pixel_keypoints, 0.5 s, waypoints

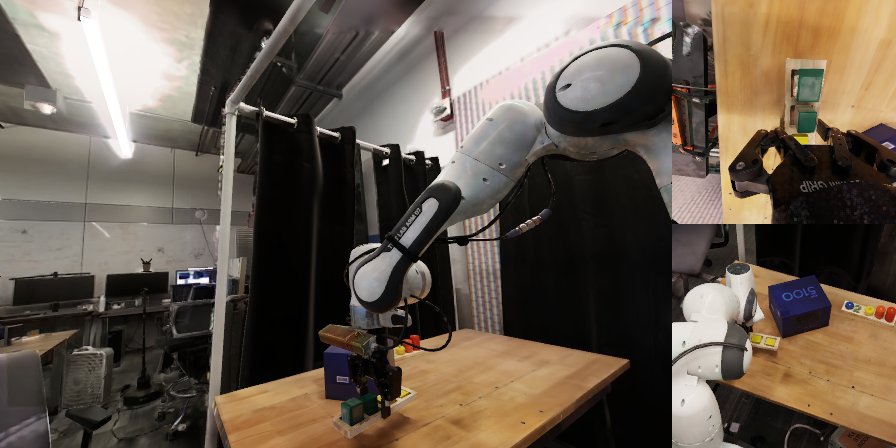R 82 390 576, 4 99 -14, -63 13 76, 53. Camera 366, -5 -99 14

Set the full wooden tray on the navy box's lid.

R527609646536685681526680622
